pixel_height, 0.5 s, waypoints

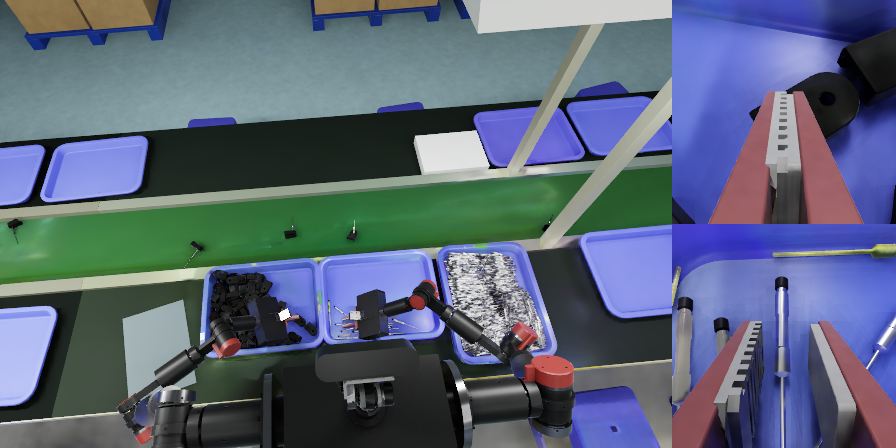R 1 1336 430, -71 70 1, -3 -5 100, 17. L -173 1315 441, 63 71 32, 34 11 -93, 0. Camera 1347, -2 85 52, 100 3 0

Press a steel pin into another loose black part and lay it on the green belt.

R347323008500500501483 L294318031
